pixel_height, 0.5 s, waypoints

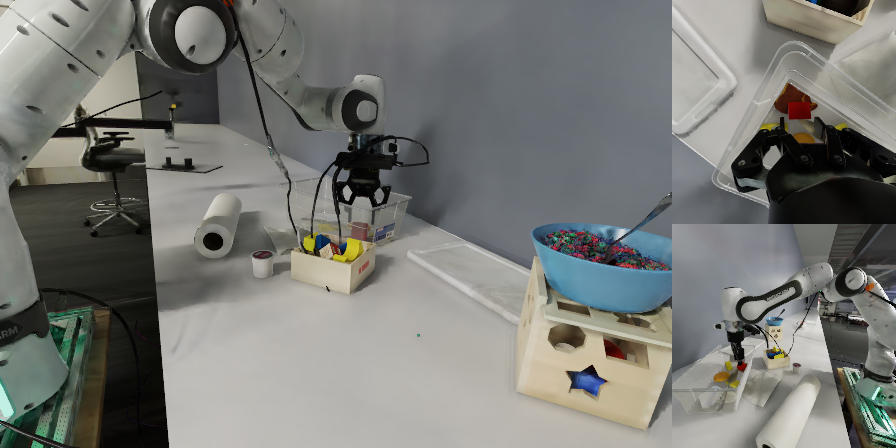R 78 303 941, 0 100 -4, -98 1 19, 55. Camera 362, 1 32 95, 100 -4 0

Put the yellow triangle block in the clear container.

R346180178500500501499
